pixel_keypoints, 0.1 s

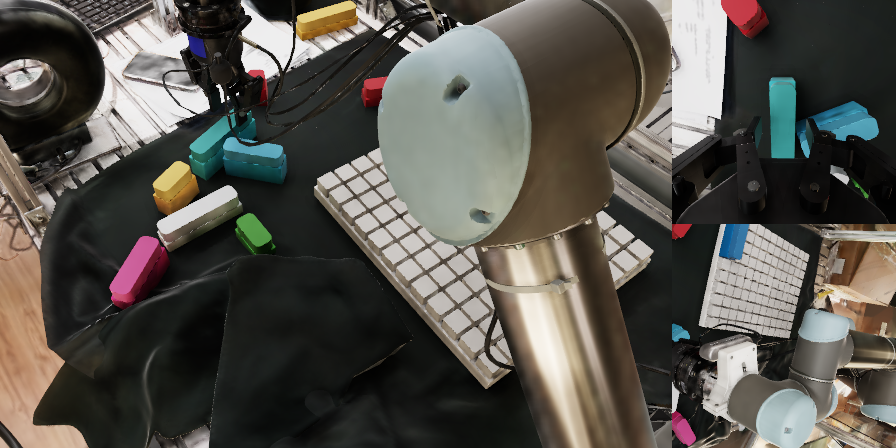R -169 -177 923, -2 60 80, 82 46 -33, 50. Camera 716, 2 -60 -80

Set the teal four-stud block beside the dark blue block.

R381240502377322501408347503
